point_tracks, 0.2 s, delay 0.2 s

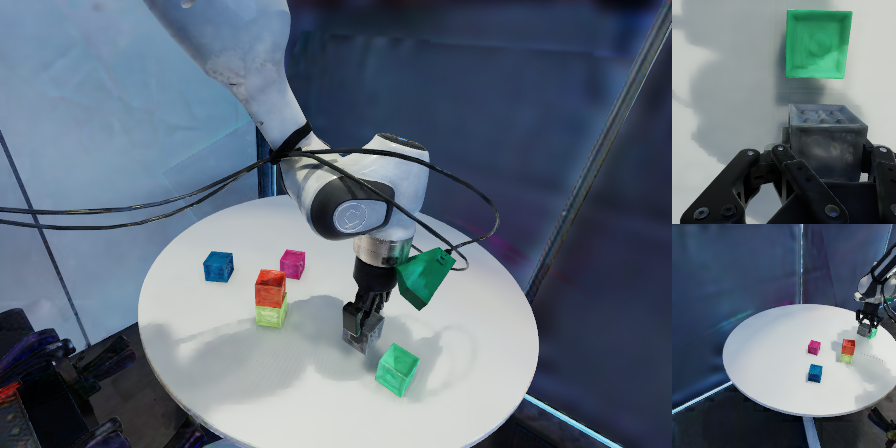R 52 192 563, -10 88 47, -59 33 -74, 54. Camera 509, 9 -88 -47
0: (374.9, 276.4, 0.506)
1: (374.6, 317.2, 0.590)
2: (353.4, 340.6, 0.536)

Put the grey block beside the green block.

0: (376.2, 277.5, 0.508)
1: (370.4, 324.0, 0.577)
2: (360.9, 334.5, 0.552)
